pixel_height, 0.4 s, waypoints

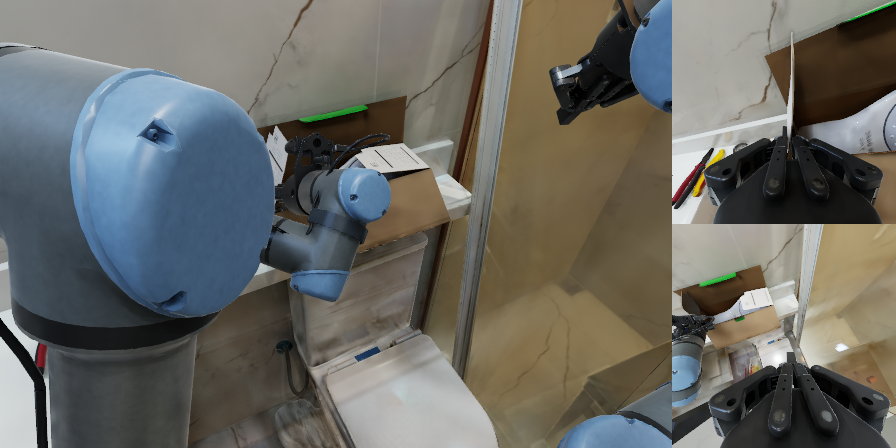R 308 275 526, -7 87 49, 100 3 10, 0. L -124 521 673, -54 50 67, 84 34 42, 5. Camera 708, 0 67 74, 100 0 0

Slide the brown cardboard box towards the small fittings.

R567114434500500500501 L273193187500500500498
